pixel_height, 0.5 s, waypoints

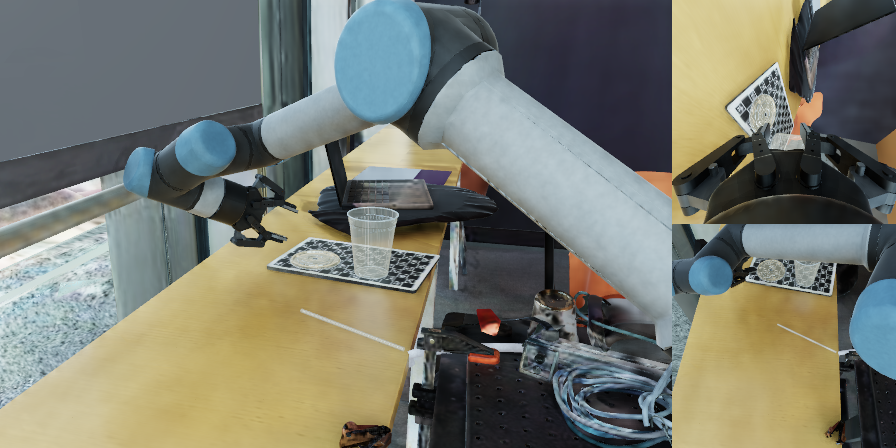R -98 315 1023, 73 45 51, 37 -89 27, 48. Camera 415, 0 30 96, 100 0 0

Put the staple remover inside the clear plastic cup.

R322241094434487511500
